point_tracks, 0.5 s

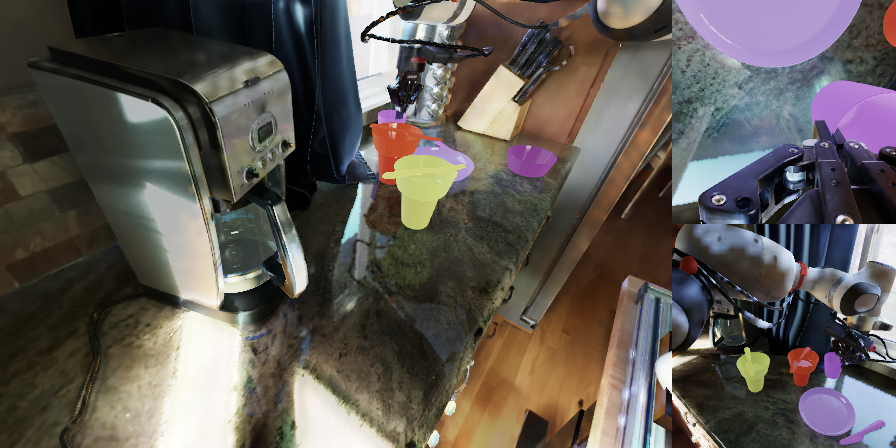R 178 -298 896, -10 84 54, -74 30 -60, 3. Camera 428, 1 -79 -61
0: (410.0, 68.2, 0.831)
1: (403.0, 115.5, 0.903)
2: (397.8, 116.3, 0.889)

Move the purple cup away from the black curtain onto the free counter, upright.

0: (409.8, 67.2, 0.832)
1: (402.0, 114.7, 0.902)
2: (397.6, 115.3, 0.889)
